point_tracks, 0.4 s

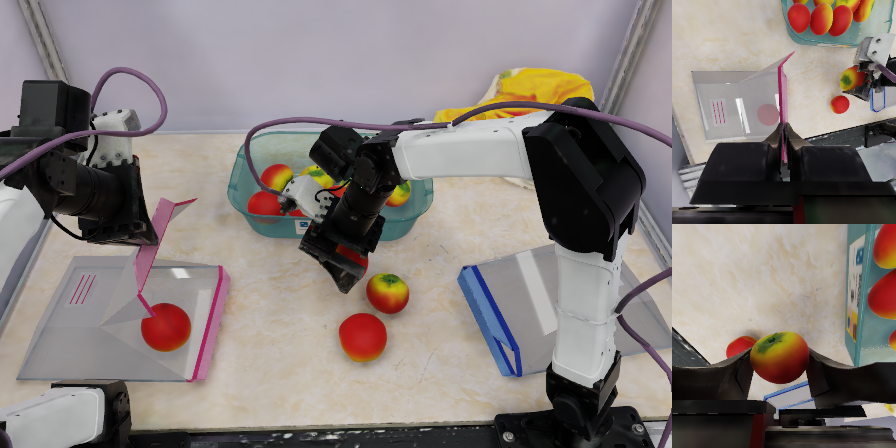R 21 68 895, -34 60 72, 32 -65 69, 72. L -247 14 746, 24 12 96, 97 -12 -22, 4. Camera 750, 0 -72 -69
0: (379.4, 221.5, 0.808)
1: (340.0, 288.5, 0.864)
2: (357.6, 247.6, 0.927)
10: (87.9, 224.0, 0.630)
11: (156.2, 233.7, 0.743)
12: (140.0, 235.9, 0.748)

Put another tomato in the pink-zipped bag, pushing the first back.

0: (352.0, 207.8, 0.768)
1: (283.9, 253.2, 0.811)
2: (292.0, 229.3, 0.849)
10: (87.9, 224.0, 0.630)
11: (154.9, 233.9, 0.743)
12: (141.3, 235.6, 0.748)
